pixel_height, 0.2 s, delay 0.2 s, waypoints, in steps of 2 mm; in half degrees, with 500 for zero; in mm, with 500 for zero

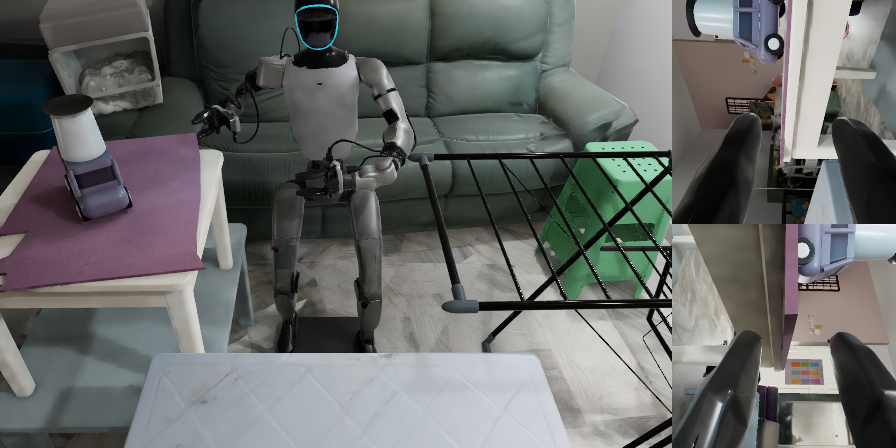R -390 763 1367, -47 0 -88, -1 -100 0, 38. L -79 764 1100, -98 -1 -18, -1 100 1, 41. Camera 1651, 1 63 78, 100 -1 0

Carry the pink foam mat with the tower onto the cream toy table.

done
